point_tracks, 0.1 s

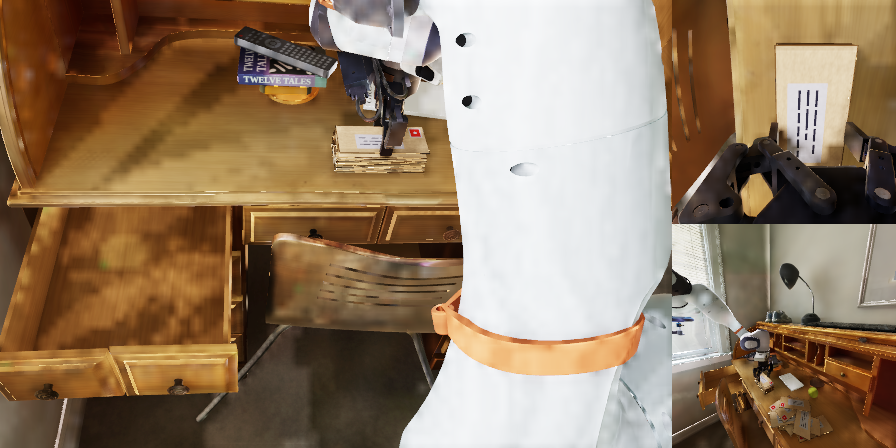R 82 -151 1007, -11 64 76, -10 -77 63, 69. Camera 713, 11 -64 -76
0: (395.7, 81.7, 0.916)
1: (386.8, 155.9, 0.979)
2: (378.9, 121.7, 1.035)

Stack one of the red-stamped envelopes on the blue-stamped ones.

0: (393.7, 84.9, 0.921)
1: (383.6, 152.5, 0.994)
2: (378.4, 129.4, 1.032)
